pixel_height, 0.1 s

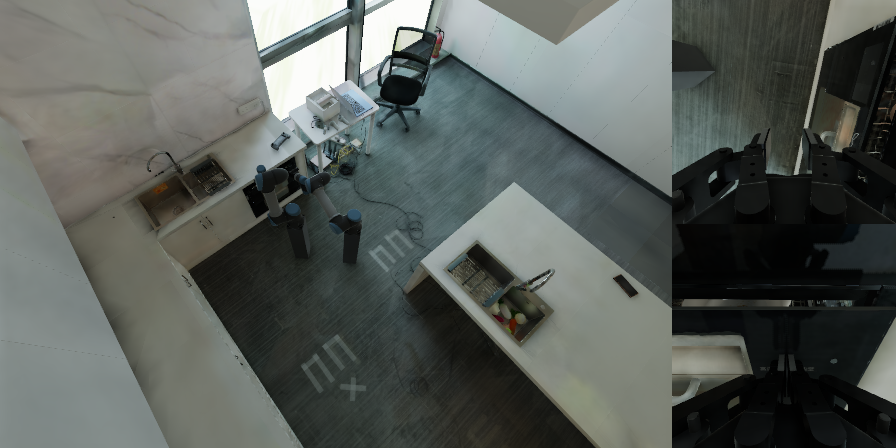R -455 2688 1938, -55 50 67, 77 0 64, 1. L -630 2542 1669, -1 100 1, -76 -2 65, 30. Camera 2874, 0 89 45, 100 0 0

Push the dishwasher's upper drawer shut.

R289172186500500500499 L267187331500500500499
